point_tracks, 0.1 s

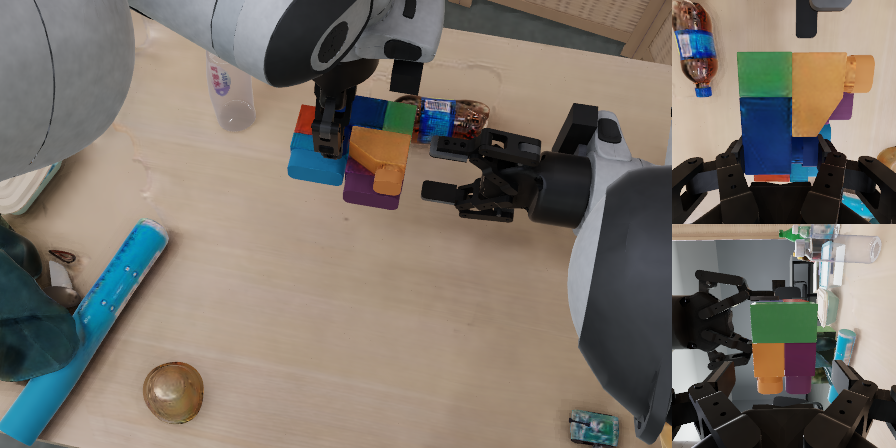R 100 -57 790, -98 -16 9, 1 43 90, 85. L 2 -107 793, -1 43 90, -19 88 -43, 55. Camera 897, 0 -43 -90
0: (547.5, 188.0, 0.780)
1: (437.7, 143.2, 0.743)
2: (426.9, 193.3, 0.838)
10: (339.1, 48.5, 0.685)
11: (330.9, 152.1, 0.777)
12: (344.2, 93.3, 0.809)

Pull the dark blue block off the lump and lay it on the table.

0: (537.8, 186.7, 0.780)
1: (427.3, 142.0, 0.744)
2: (417.8, 192.2, 0.838)
10: (337.4, 48.9, 0.682)
11: (333.2, 136.5, 0.783)
12: (339.4, 108.7, 0.798)
